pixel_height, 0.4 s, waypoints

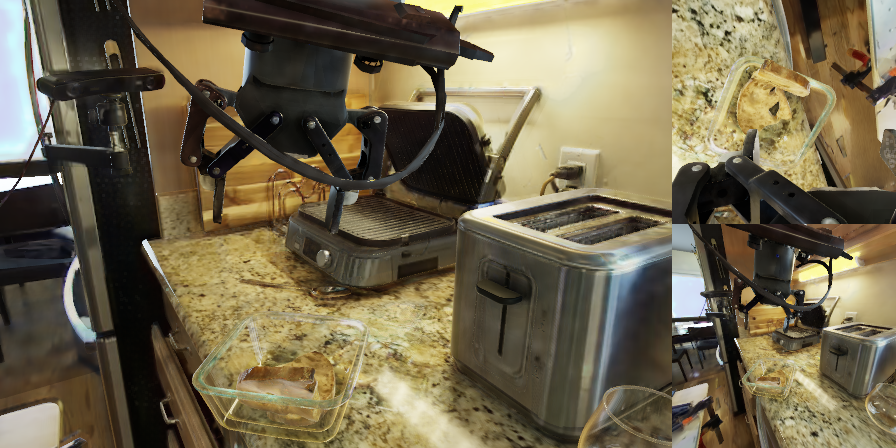R -52 111 359, -20 98 10, -96 -17 -21, 88. Camera 345, -1 30 96, 100 2 0

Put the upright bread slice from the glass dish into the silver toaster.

R291267196525428490500
